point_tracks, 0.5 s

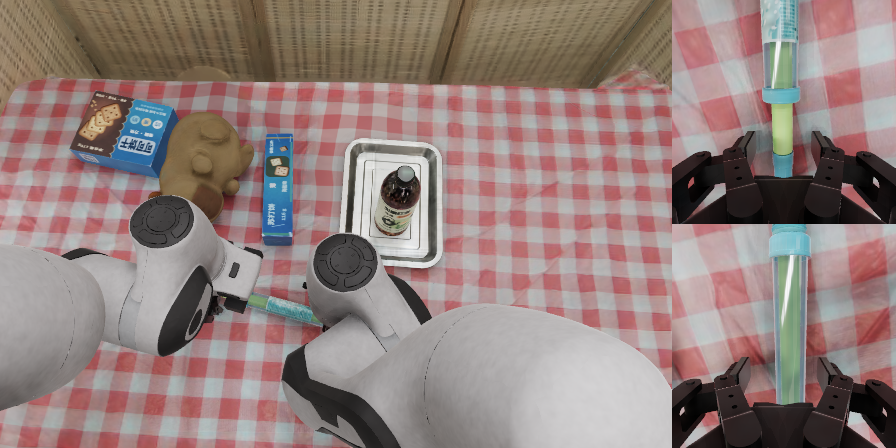R 3 158 844, -2 36 93, -28 90 -35, 60. L -196 116 863, -1 37 93, -27 89 -35, 50. Camera 866, 1 -37 -93
0: (339.9, 303.0, 0.732)
1: (344.4, 295.7, 0.858)
2: (331.3, 341.6, 0.830)
10: (205.3, 272.4, 0.751)
11: (214.2, 311.4, 0.851)
12: (228.6, 272.8, 0.875)

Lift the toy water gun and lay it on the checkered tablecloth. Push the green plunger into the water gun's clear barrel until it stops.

0: (344.9, 290.4, 0.633)
1: (349.6, 284.8, 0.759)
2: (335.7, 337.0, 0.731)
10: (183.7, 250.6, 0.652)
11: (197.0, 297.6, 0.751)
12: (213.4, 254.2, 0.776)
